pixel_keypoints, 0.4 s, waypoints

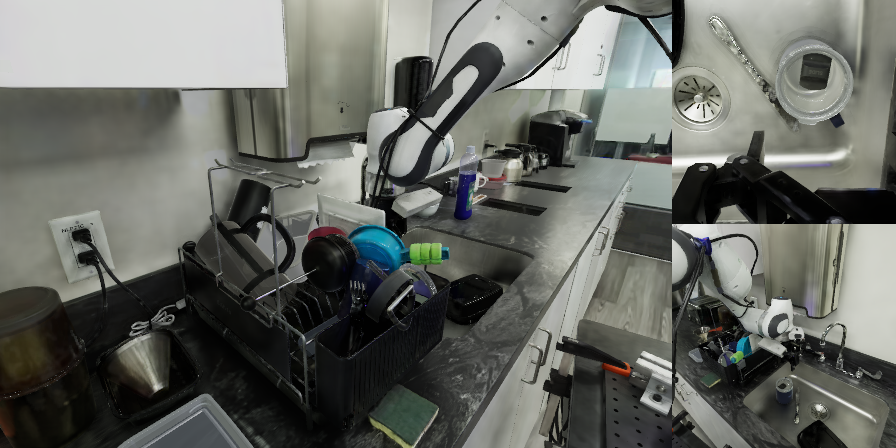R 113 83 844, 2 93 38, -72 27 -63, 84. Camera 448, -1 -94 -35

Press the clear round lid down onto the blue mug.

R552481488563543485536563482
